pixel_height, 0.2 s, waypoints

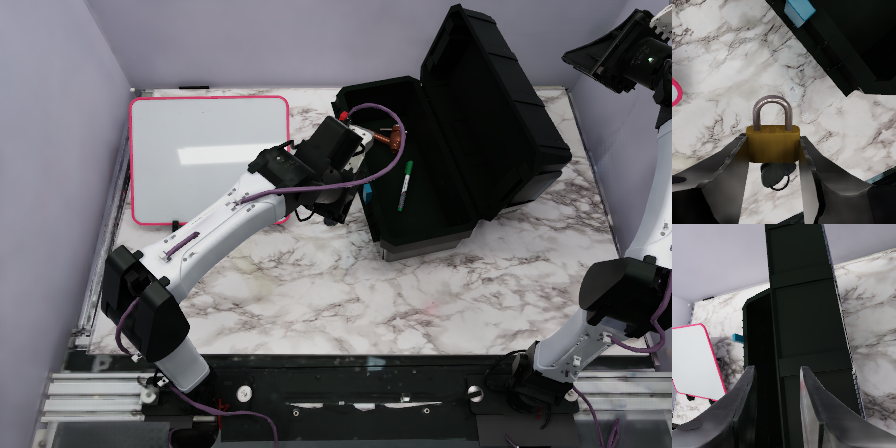R 385 541 601, -34 32 88, 81 58 10, 29. L -3 754 455, 30 82 48, 88 -4 -48, 35. Camera 956, 0 88 48, 100 0 0

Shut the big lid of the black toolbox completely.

R598051412505494513501 L369189212511497491465
